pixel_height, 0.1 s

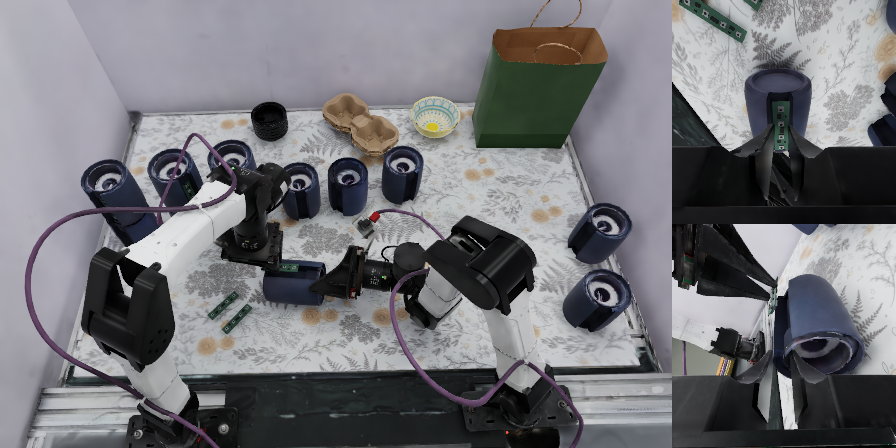R -61 869 416, -98 3 19, 12 86 50, 17. L -145 837 446, -11 99 3, 10 -1 99, 16. Camera 952, -2 84 54, 100 3 0

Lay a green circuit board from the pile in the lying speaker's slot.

R316284086501500502483 L276264120499502498484
